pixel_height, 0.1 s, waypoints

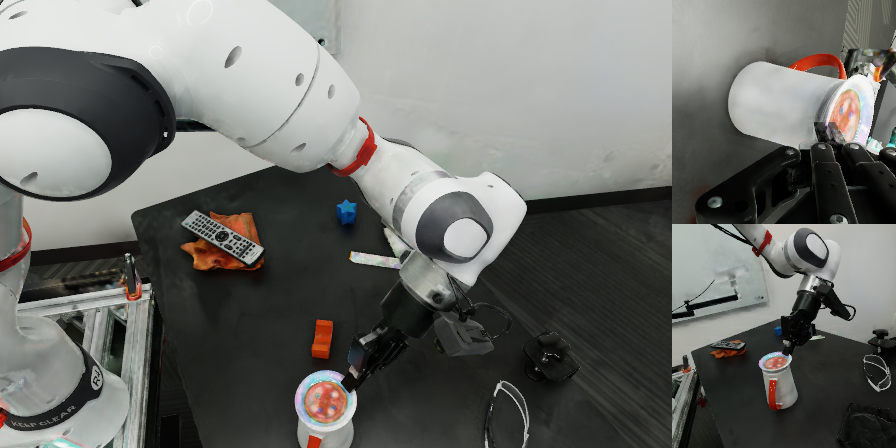R 24 656 290, -57 69 -45, -56 -73 -40, 5. Camera 784, 0 74 67, 100 0 0

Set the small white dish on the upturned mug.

R352381129500501500525
